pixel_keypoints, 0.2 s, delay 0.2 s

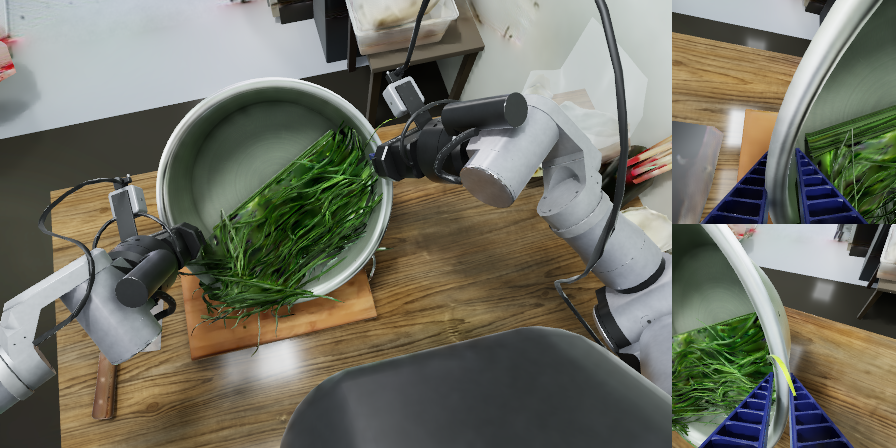R 68 -115 782, -50 -16 85, 80 -45 39, 17. L -257 17 807, -1 -30 95, 94 -34 -10, 24. Camera 922, 0 -34 -94

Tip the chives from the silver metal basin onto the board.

R560375499509371499518362490 L306553512334500506324507503
